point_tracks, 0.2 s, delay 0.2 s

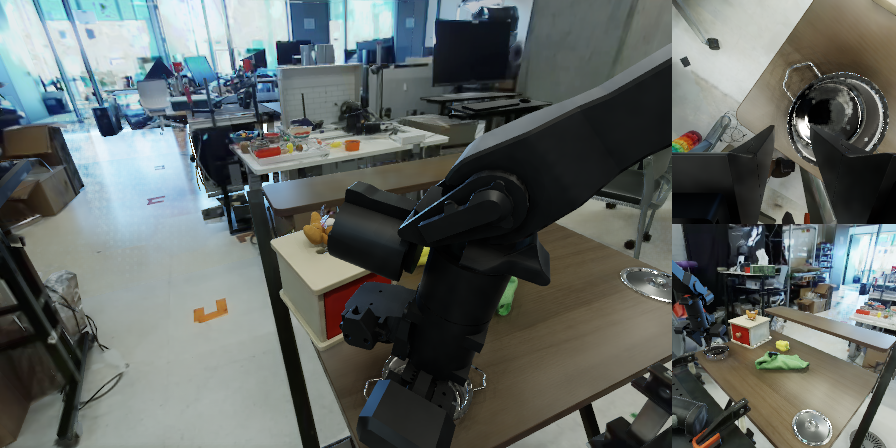R 82 180 329, -8 85 52, 52 -41 75, 31. Camera 365, -4 -89 -46
0: (448.9, 319.7, 0.266)
1: (408.9, 425.4, 0.309)
2: (425.7, 383.2, 0.348)

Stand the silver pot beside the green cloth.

0: (441.7, 337.4, 0.279)
1: (404.5, 437.9, 0.321)
2: (421.4, 395.3, 0.360)
